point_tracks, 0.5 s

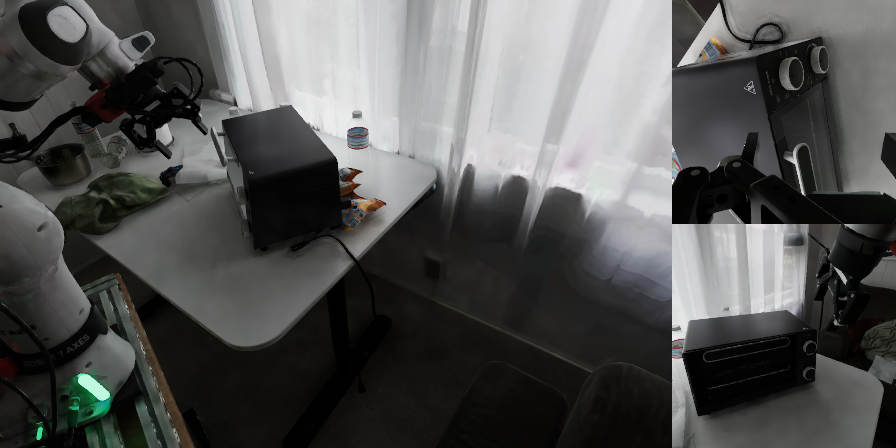R -294 -158 804, 48 58 65, -86 47 21, 88. Camera 646, -7 -78 -62
0: (140.9, 97.7, 0.726)
1: (210.1, 131.0, 0.793)
2: (168.1, 158.7, 0.816)

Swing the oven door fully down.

0: (135.6, 97.0, 0.737)
1: (204.9, 127.5, 0.807)
2: (164.5, 156.4, 0.829)
